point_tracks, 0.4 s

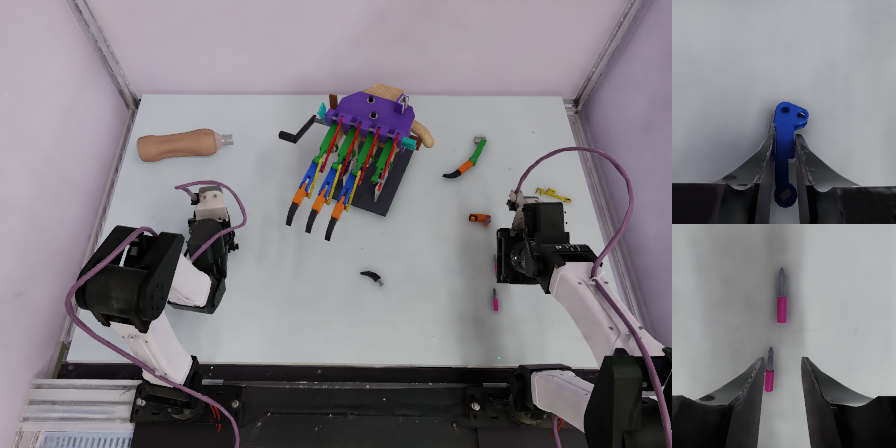R 339 95 976, 2 1 100, 100 1 -2, 29. L -256 -2 1083, -14 -64 75, 99 -11 9, 14. Camera 958, -1 -51 -86
0: (530.8, 278.6, 0.856)
1: (495.7, 272.1, 0.977)
2: (520.5, 272.5, 0.976)
10: (216.2, 261.3, 0.992)
11: (226.5, 222.1, 1.084)
12: (210.9, 223.7, 1.081)

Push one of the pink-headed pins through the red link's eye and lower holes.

0: (531.0, 278.6, 0.856)
1: (495.8, 272.2, 0.977)
2: (520.7, 272.5, 0.976)
10: (215.8, 253.9, 0.984)
11: (222.5, 212.1, 1.069)
12: (213.1, 213.2, 1.067)
